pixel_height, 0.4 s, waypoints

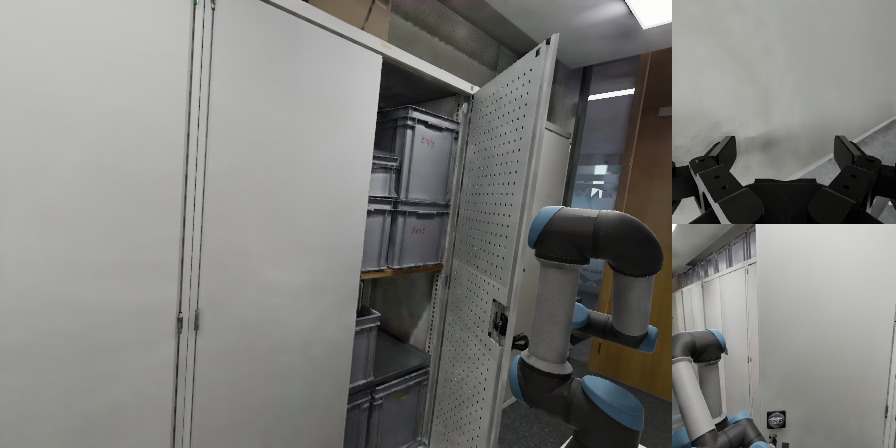R 673 538 1093, -72 67 19, 65 74 -18, 85. Camera 644, 1 9 100, 100 -9 0

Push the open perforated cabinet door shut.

R483359107498503493500
